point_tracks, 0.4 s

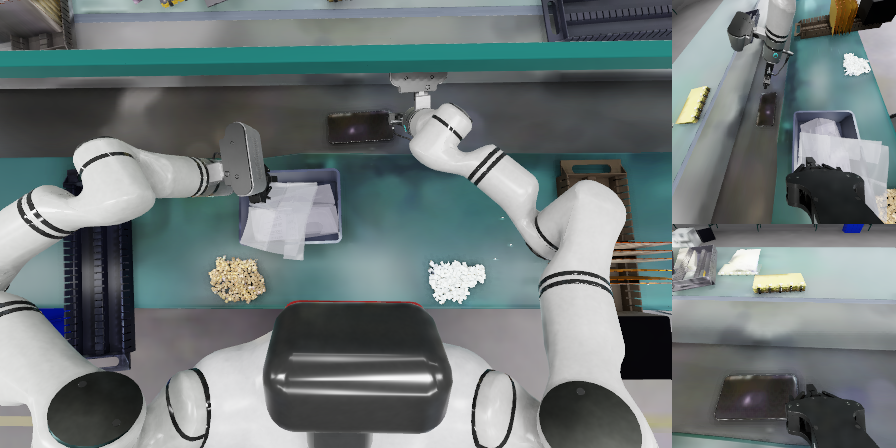R 158 -254 816, -1 -37 93, 100 -7 -2, 0. L -127 -88 684, 39 -10 92, 12 99 5, 0. Camera 822, -2 -12 -99
0: (414.2, 120.6, 0.705)
1: (398.9, 116.4, 0.817)
2: (407.4, 115.7, 0.816)
10: (230.8, 178.3, 0.574)
11: (272.1, 184.7, 0.685)
12: (270.7, 174.6, 0.684)

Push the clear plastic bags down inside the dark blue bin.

10: (243.3, 191.7, 0.580)
11: (278.6, 191.7, 0.693)
12: (273.4, 183.1, 0.693)
